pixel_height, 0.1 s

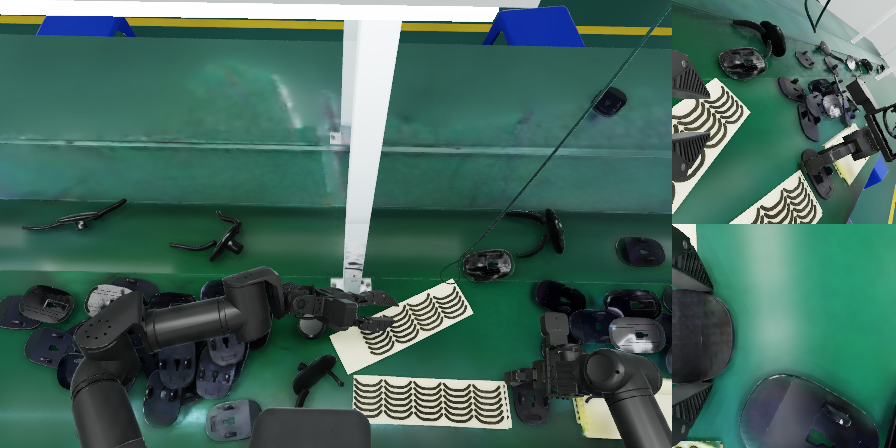R 479 1224 195, 1 100 6, 100 0 -9, 85. L 135 1085 327, 85 51 11, -18 48 -86, 32. Camera 1223, 1 89 45, 100 -1 0

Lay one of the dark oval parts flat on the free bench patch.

R530383000500500500465 L390312138500500500501
